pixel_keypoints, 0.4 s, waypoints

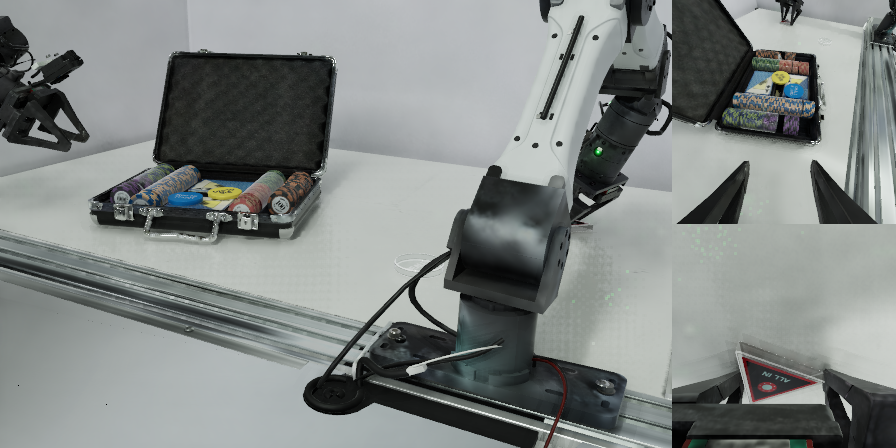R 325 -5 967, -30 76 57, -72 21 -66, 61. L -392 -127 996, 81 56 14, -6 32 -94, 62. Camera 318, 1 -95 -32

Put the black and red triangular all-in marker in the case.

R768396501738491498713507503 L166301500224381498249363502
